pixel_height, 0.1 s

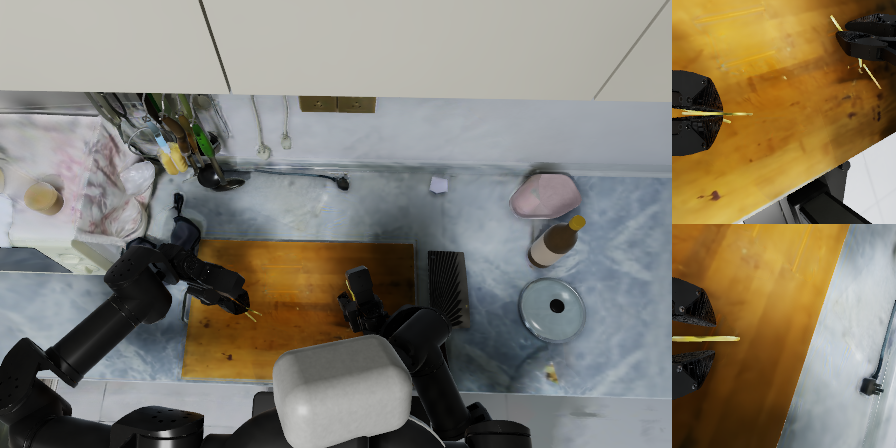R 23 1269 321, -20 81 55, 94 1 33, 24. L -232 1208 271, 42 89 -19, -40 -1 -92, 1. Camera 1304, -1 93 37, 100 1 0

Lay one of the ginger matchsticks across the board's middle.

R352293034500500500499 L259301121501482499499
